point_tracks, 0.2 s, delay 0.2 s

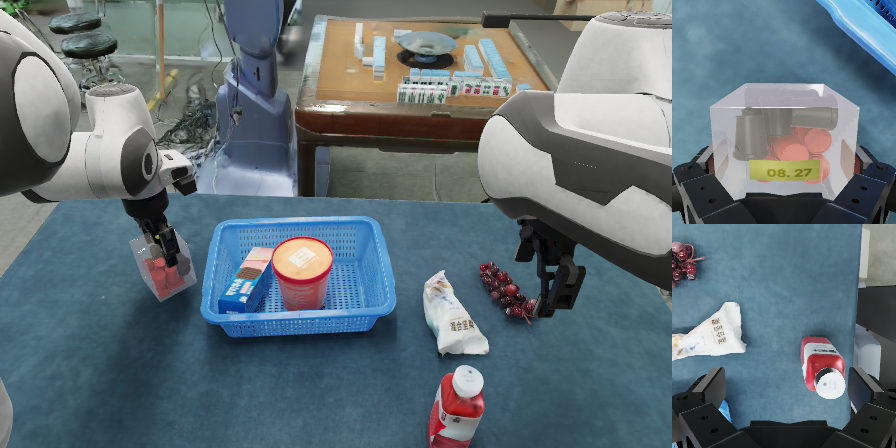R 250 75 615, 1 74 68, -4 68 -74, 85. L -336 50 926, -2 75 66, 66 50 -56, 78. Camera 771, 2 -75 -66
0: (561.6, 212.2, 0.534)
1: (522.3, 253.4, 0.653)
2: (544.1, 316.9, 0.576)
10: (146.0, 200.9, 0.848)
11: (173.1, 264.1, 0.899)
12: (149.7, 236.9, 0.954)

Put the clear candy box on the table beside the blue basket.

10: (148.5, 209.2, 0.861)
11: (169.9, 265.1, 0.923)
12: (156.1, 248.9, 0.956)
